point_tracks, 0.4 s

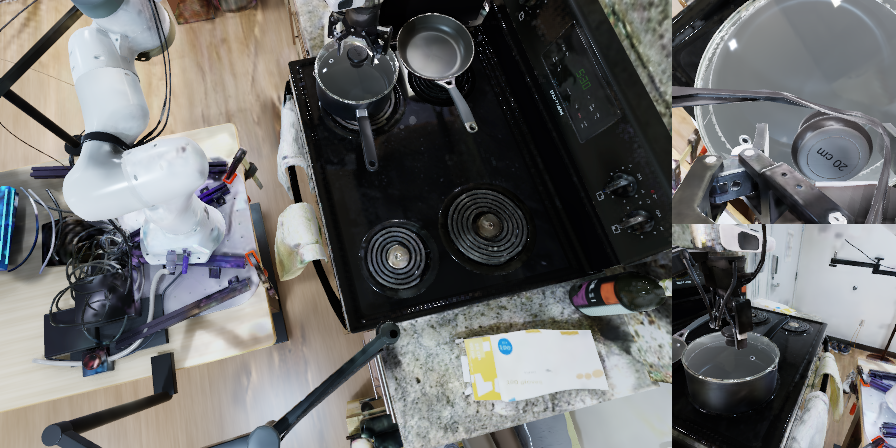R 49 -404 922, -5 36 93, 94 33 -7, 80. Camera 961, 0 -29 -96
0: (362.0, 14.2, 0.810)
1: (336.8, 51.3, 0.925)
2: (375.8, 63.7, 0.918)

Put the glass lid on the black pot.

0: (361.9, 13.2, 0.806)
1: (336.9, 51.0, 0.922)
2: (376.1, 63.1, 0.914)
